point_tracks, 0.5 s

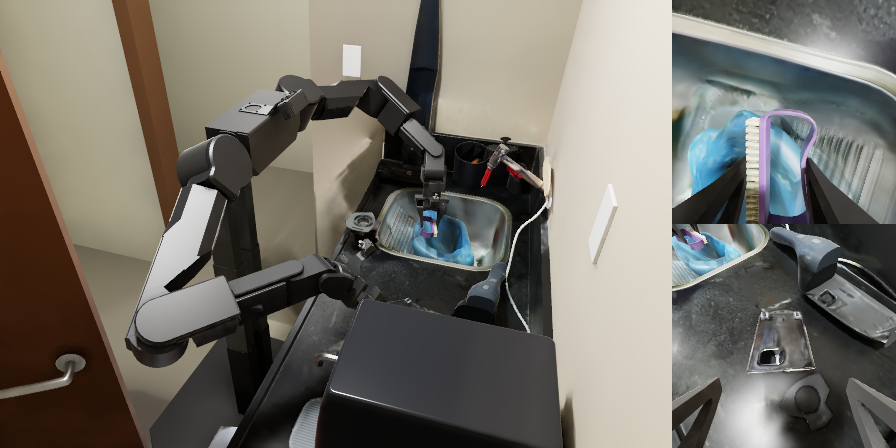R 74 151 1124, 65 30 70, 53 48 -70, 99. L 299 2 1590, -3 97 23, -100 -5 8, 45. Base. Camera 959, 0 -83 -56
0: (334.3, 278.9, 1.040)
1: (354.3, 276.5, 1.166)
2: (384.6, 306.6, 1.082)
10: (432.3, 187.4, 1.563)
11: (419.2, 224.0, 1.593)
12: (439.6, 225.1, 1.588)
base: (0.000, 0.000, 0.000)

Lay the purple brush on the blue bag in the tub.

0: (334.3, 279.0, 1.040)
1: (354.1, 276.4, 1.166)
2: (384.7, 306.8, 1.082)
10: (441.4, 181.7, 1.607)
11: (426.9, 216.3, 1.642)
12: (444.9, 218.8, 1.632)
